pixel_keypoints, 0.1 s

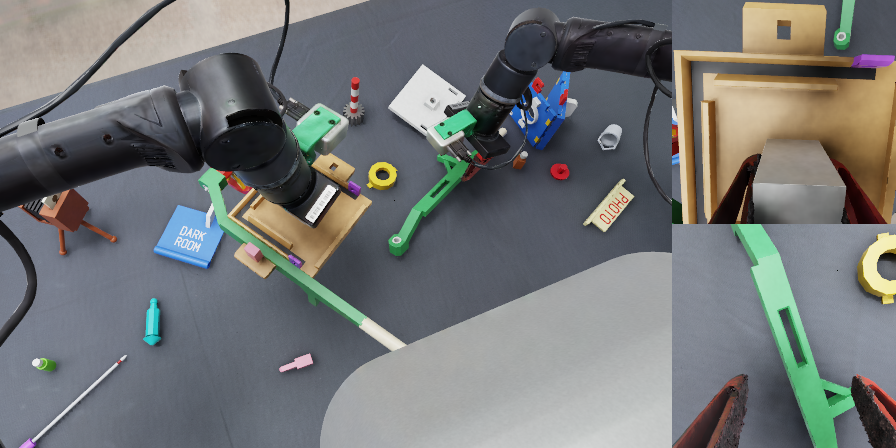R 204 -105 790, -24 59 77, -47 -76 44, 53. L -44 -26 569, 14 22 96, 81 54 -24, 32. Camera 783, 0 -41 -91

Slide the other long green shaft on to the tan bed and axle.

R657339509640446507604404498 L437418500470474507457461493
